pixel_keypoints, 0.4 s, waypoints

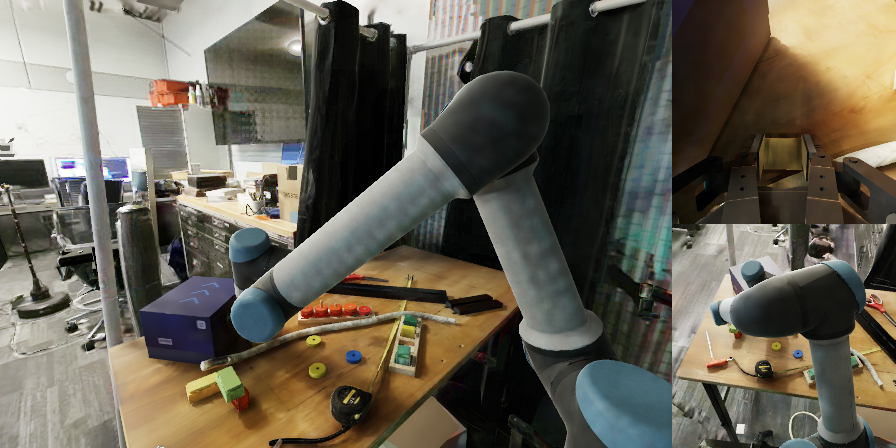R -189 273 736, -8 82 56, 97 -7 25, 30. Camera 461, -1 -97 -24

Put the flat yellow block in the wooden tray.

R427595485426649492435647482
